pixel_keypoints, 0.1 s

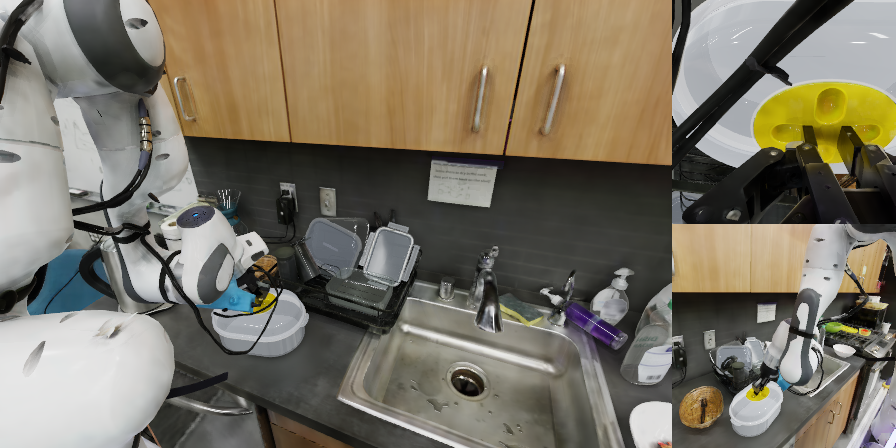R -213 198 858, 13 63 77, -98 -5 21, 24. Camera 820, -5 -88 -47

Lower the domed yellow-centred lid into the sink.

R401562450422601457414599452
